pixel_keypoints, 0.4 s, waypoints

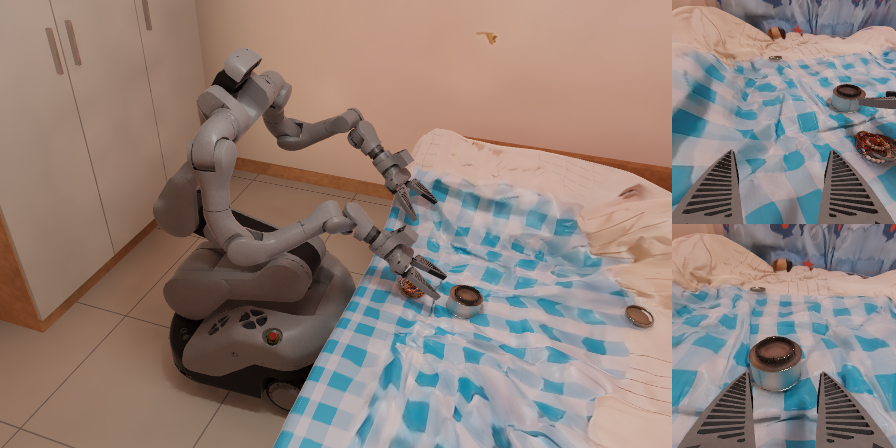R 307 184 1832, 80 60 6, -33 52 -79, 88. L 300 -49 2080, 63 77 -6, -61 45 -66, 119. Base. Camera 1274, 0 -83 -56

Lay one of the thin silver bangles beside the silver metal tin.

R540557521574575524565609522 L565438500577492500598465500 B500500500
